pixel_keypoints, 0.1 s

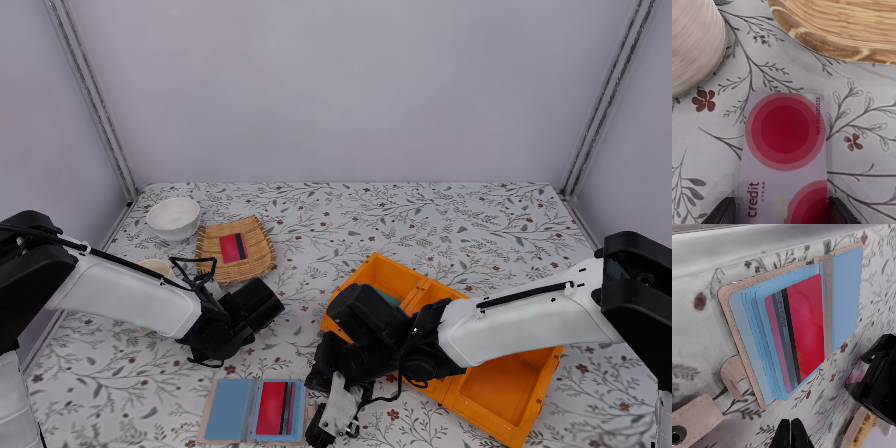R -38 247 663, -66 47 59, -72 -62 -32, 0. L -216 197 784, -27 16 95, 91 -28 31, 53. Camera 668, -2 -76 -65

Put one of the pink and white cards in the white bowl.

R529702500481739500471729500 L386670493405657492369675495
